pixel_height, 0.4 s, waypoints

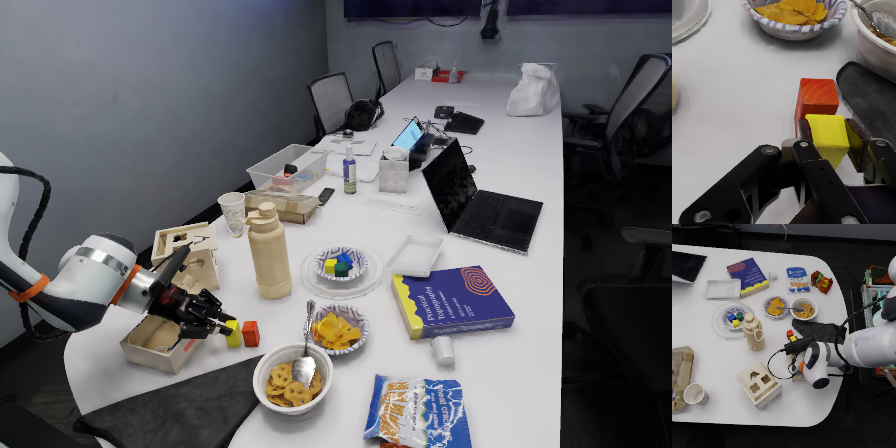R -267 618 578, 85 53 -3, -1 -4 -100, 29. Camera 677, -2 53 85, 100 4 0

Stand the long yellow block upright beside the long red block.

R228325061500499500525
